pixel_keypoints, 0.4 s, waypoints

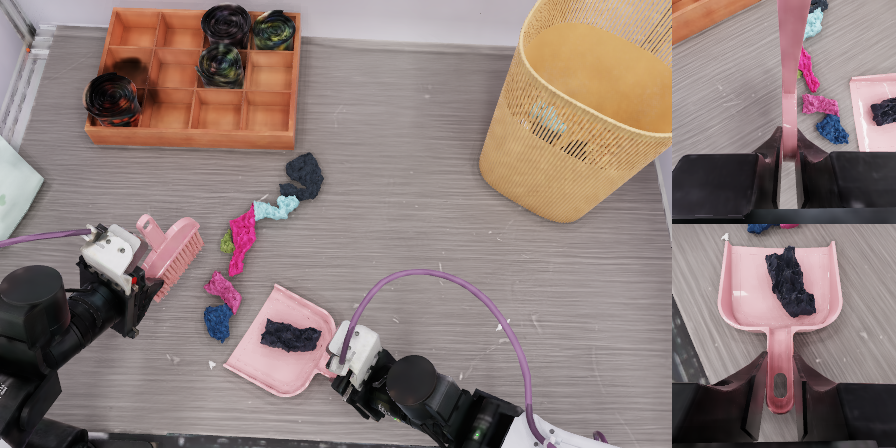R 6 206 802, -75 -20 63, 50 -79 35, 25. L -246 74 774, 46 -49 74, 85 49 -20, 10. Camera 863, 2 -40 -92

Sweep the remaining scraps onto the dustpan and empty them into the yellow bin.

R573770479501732496508713485 L260677550332600543320589541
